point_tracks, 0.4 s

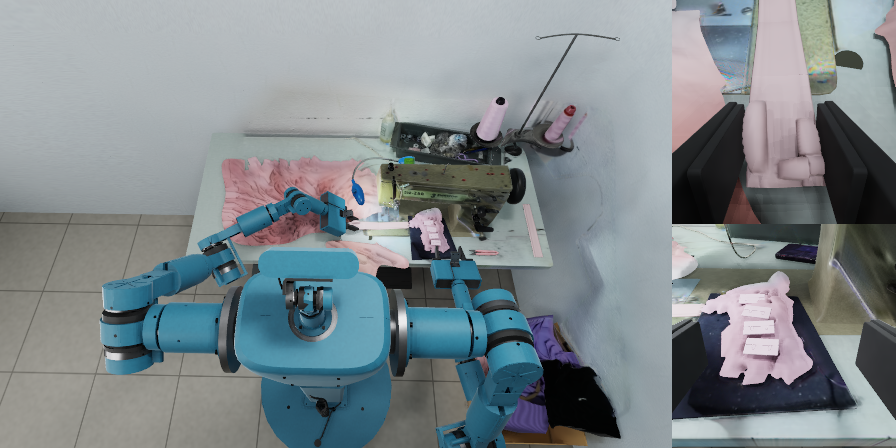R 385 92 1360, 3 -62 78, 100 2 -2, 72. L 69 0 1486, 71 32 63, 1 89 -46, 32. Camera 1340, 0 -47 -88
0: (455.7, 276.2, 1.266)
1: (434.8, 250.6, 1.361)
2: (461.8, 251.0, 1.359)
10: (331.3, 213.4, 1.411)
11: (354.6, 230.2, 1.474)
12: (354.1, 217.9, 1.498)

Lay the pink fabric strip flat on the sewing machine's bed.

0: (455.6, 276.2, 1.266)
1: (434.9, 250.6, 1.361)
2: (461.9, 251.1, 1.359)
10: (331.3, 213.3, 1.411)
11: (354.6, 232.0, 1.471)
12: (354.1, 216.1, 1.501)
